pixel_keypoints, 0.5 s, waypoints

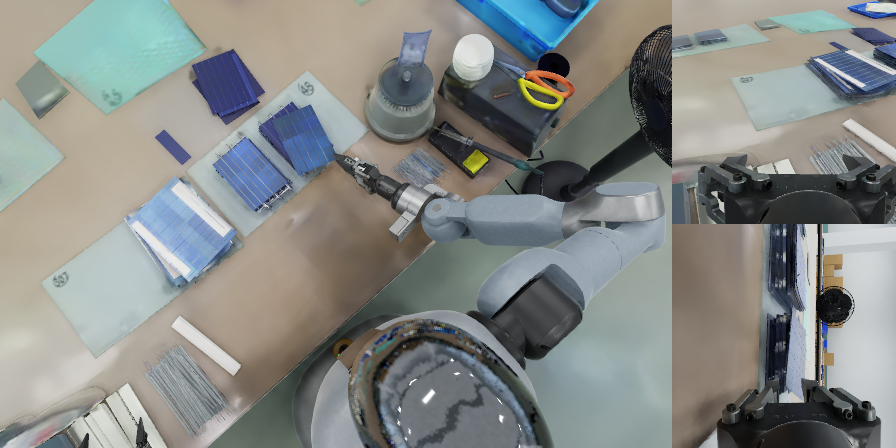R 7 -154 1219, -78 -51 37, -18 -39 -90, 24. L -431 391 995, -21 -61 76, 96 -27 5, 103. Camera 1176, 0 -27 -96

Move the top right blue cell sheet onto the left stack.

R537434506499407508495391503
